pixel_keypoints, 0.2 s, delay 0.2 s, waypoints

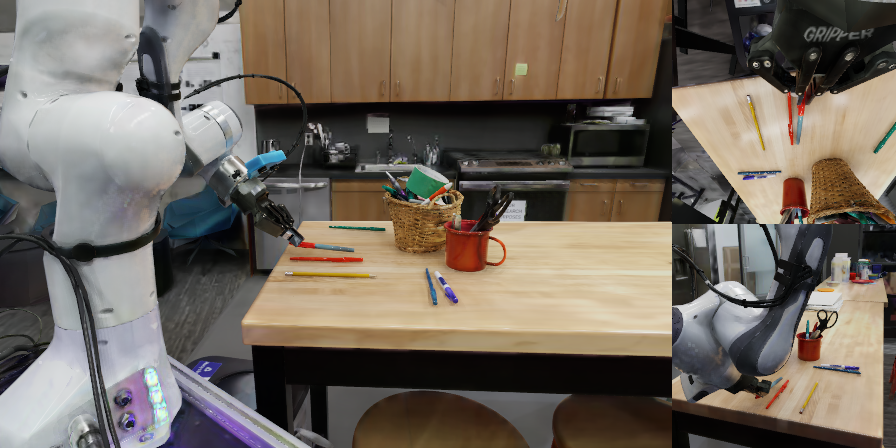R -84 33 897, 73 68 0, 22 -24 95, 12. Camera 306, -2 -96 -26

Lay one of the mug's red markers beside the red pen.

R421477511461534519463529506
